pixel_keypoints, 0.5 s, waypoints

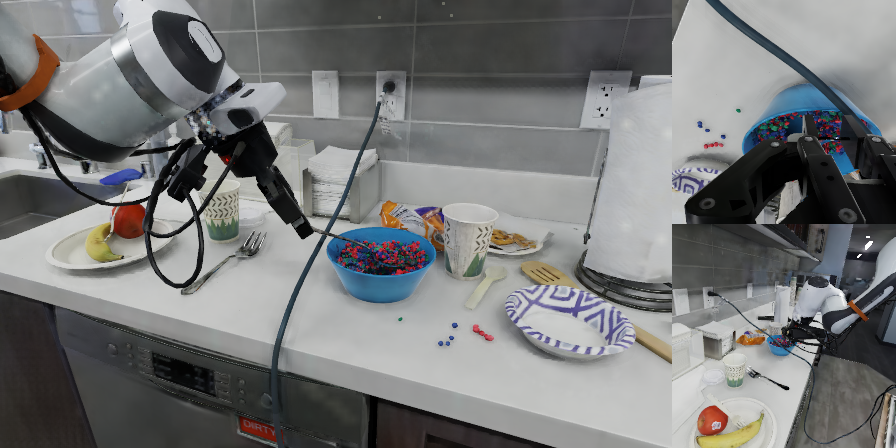R -50 3 617, 49 75 44, -23 -37 90, 25. Camera 371, -2 -92 -40

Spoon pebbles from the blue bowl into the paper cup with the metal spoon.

R440305321495422389487417353
